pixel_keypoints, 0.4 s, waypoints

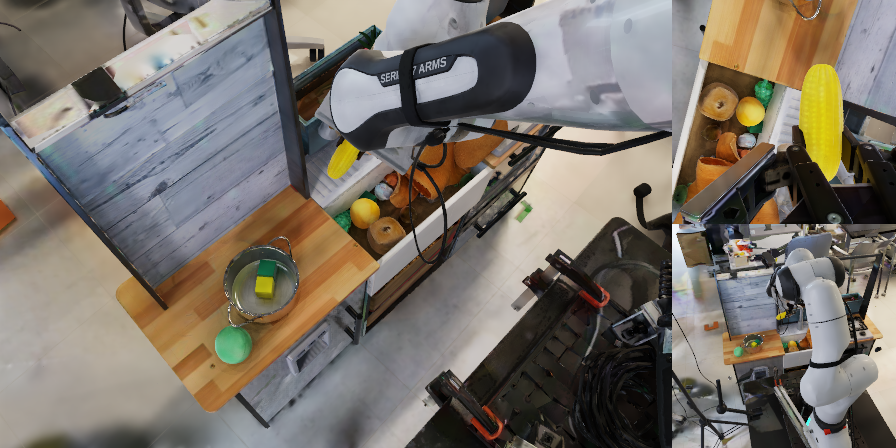R 24 -121 848, -28 36 89, -84 -53 -5, 32. Camera 944, 0 -45 -89

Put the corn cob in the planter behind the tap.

R538182543514241545503237541
